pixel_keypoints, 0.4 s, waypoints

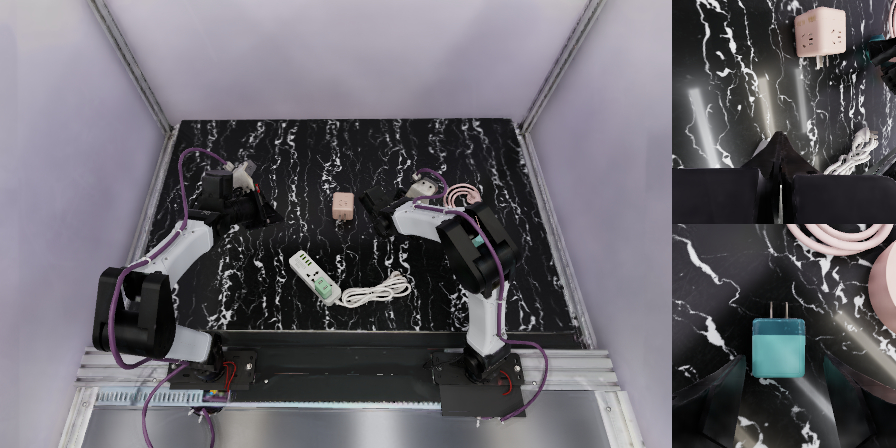R 218 -11 1071, 61 -24 75, 72 56 -41, 65. L -142 -17 976, 59 -19 79, 76 -19 -62, 0. Camera 955, -2 -50 -87

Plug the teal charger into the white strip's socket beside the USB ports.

R553520523567475502592506501 L406504500446489500441491500
